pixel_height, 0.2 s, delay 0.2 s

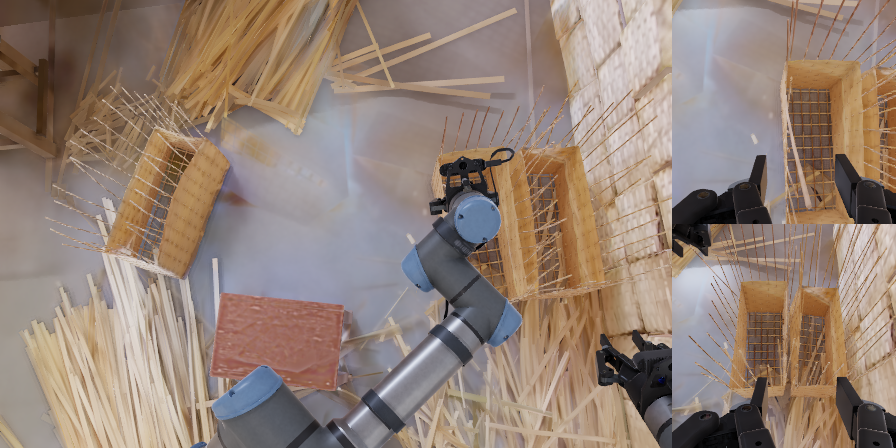R 388 1098 3, -7 79 61, 99 0 12, 49. L 146 1284 303, 1 94 35, 99 -5 12, 48. Camera 1512, -9 98 19, 100 10 0

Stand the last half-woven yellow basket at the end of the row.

R620340415500500500499 L464203298500500500500
